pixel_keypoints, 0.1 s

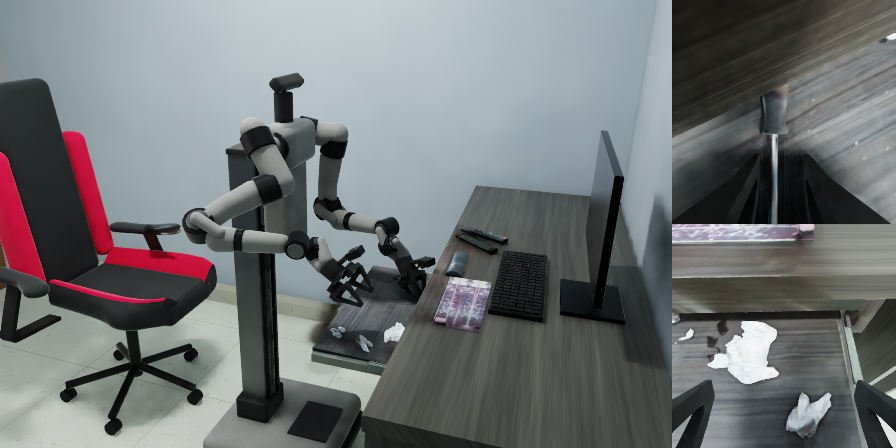R 78 196 1617, 78 61 -11, -37 31 -87, 89. L 269 231 1885, 41 90 -14, -73 23 -65, 27. Base. Camera 877, 0 -94 -34

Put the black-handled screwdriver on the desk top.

R494566500535595500522620500 L568557500582609504585606495 B500500500
